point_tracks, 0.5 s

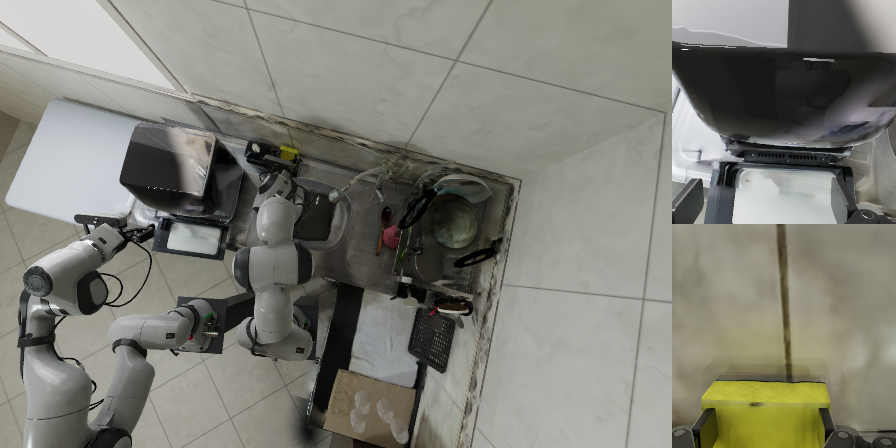R -213 -325 1319, 22 -80 56, 96 28 2, 68. L -654 2 970, 3 -37 93, 100 10 1, 89. Camera 1514, 0 -15 -99
0: (280.6, 171.0, 1.252)
1: (279.9, 149.9, 1.318)
2: (298.5, 155.3, 1.320)
10: (114.0, 239.8, 0.859)
11: (156.8, 226.2, 0.971)
12: (124.1, 223.0, 0.970)

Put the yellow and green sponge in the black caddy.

0: (280.9, 170.4, 1.258)
1: (278.0, 148.9, 1.325)
2: (301.0, 155.5, 1.326)
